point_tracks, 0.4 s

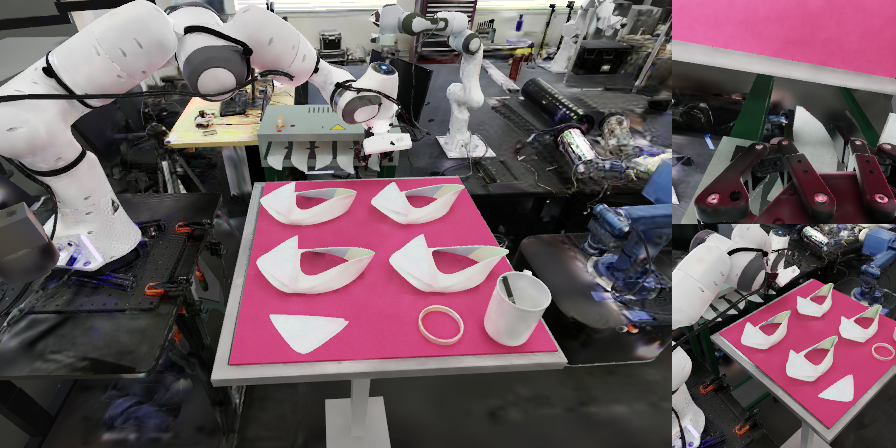R 120 -192 1209, 0 59 80, -98 16 -12, 42. Camera 632, 0 -78 -63
0: (375.7, 137.2, 1.113)
1: (381.6, 164.4, 1.213)
2: (363.4, 167.1, 1.206)

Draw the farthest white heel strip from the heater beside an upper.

0: (376.8, 133.4, 1.064)
1: (376.6, 163.0, 1.162)
2: (369.9, 164.0, 1.159)
